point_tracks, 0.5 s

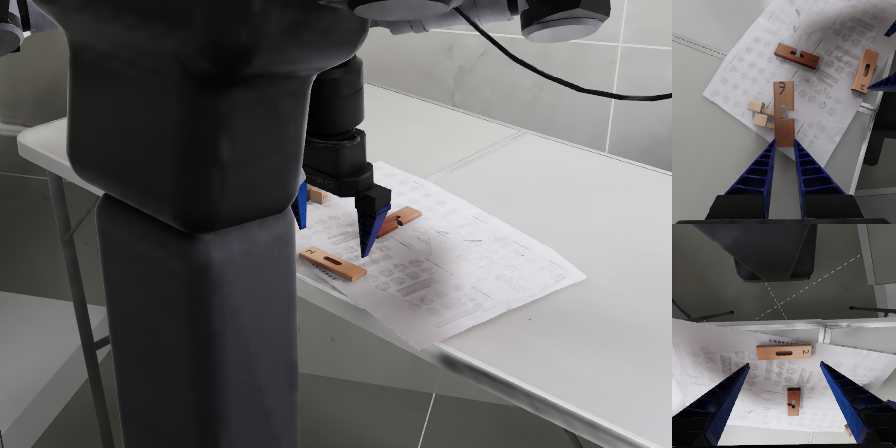R -5 15 1264, 0 88 47, -73 -32 60, 103. L -74 -81 1433, 50 83 24, -33 44 -84, 28. Camera 643, 0 -89 -46
0: (331.6, 146.9, 1.208)
1: (369.3, 252.9, 1.226)
2: (296.6, 220.3, 1.301)
10: (238.5, 92.8, 1.405)
11: (277.0, 173.2, 1.413)
12: (289.6, 160.0, 1.453)

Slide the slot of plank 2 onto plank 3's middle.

0: (332.2, 163.4, 1.218)
1: (369.7, 268.1, 1.236)
2: (296.9, 235.6, 1.310)
10: (238.4, 92.9, 1.405)
11: (278.4, 171.8, 1.418)
12: (288.2, 161.5, 1.449)
